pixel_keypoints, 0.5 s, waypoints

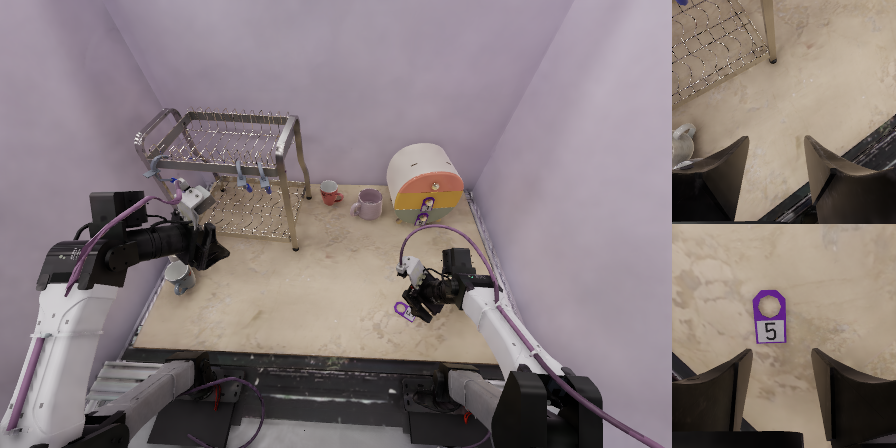R 237 226 756, -39 28 88, 61 -64 47, 59. L -271 48 601, 51 -13 85, 79 47 -40, 55. Camera 801, -1 -63 -78

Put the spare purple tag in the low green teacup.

R613624500574647491588611501 L326550500391543502373520497
